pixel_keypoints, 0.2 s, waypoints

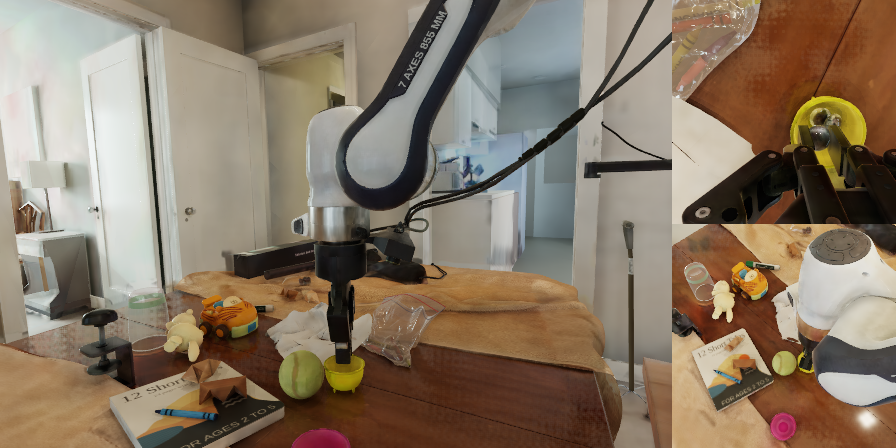R 12 189 538, 4 99 11, -12 11 -99, 19. Camera 297, -3 -99 -11

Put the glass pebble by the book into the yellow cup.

R503572499506685482506694518
